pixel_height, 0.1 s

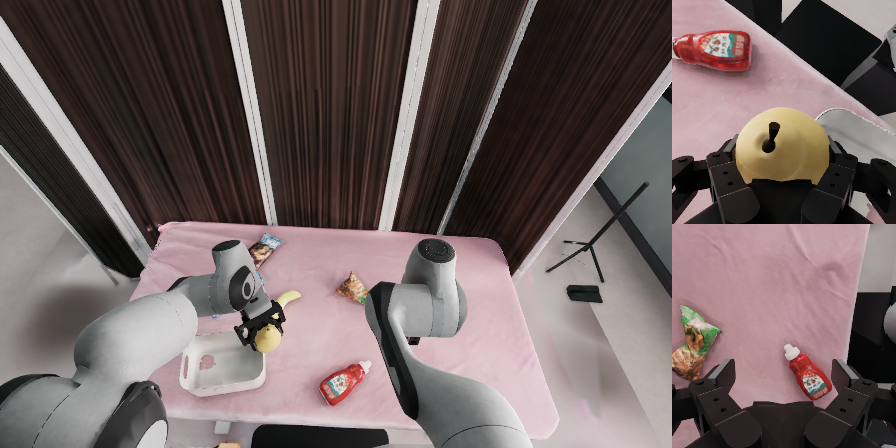R 190 854 392, -1 100 1, -1 1 -100, 85. L -185 975 397, 22 91 -34, -81 -2 -59, 67. Camera 1155, 1 76 65, 100 -1 0

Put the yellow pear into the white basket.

L252345179503506499460
